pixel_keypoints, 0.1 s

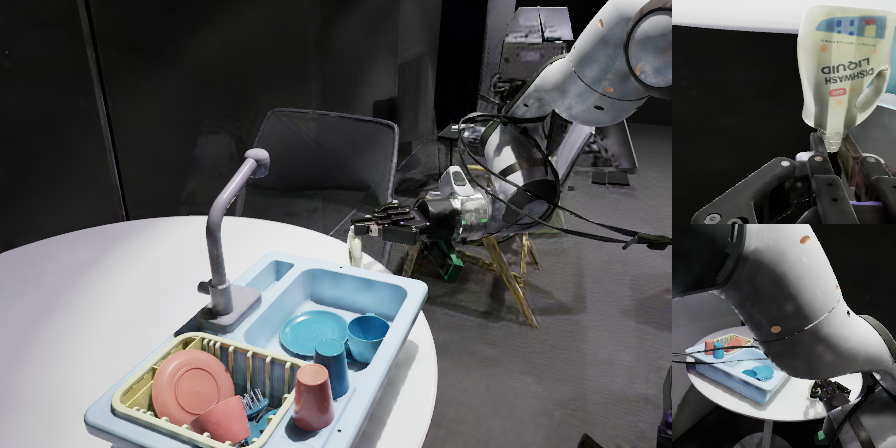R 42 4 905, -98 9 -17, 19 42 -89, 12. Camera 497, 0 -90 -43

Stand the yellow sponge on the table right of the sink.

R589502502521502512527521492
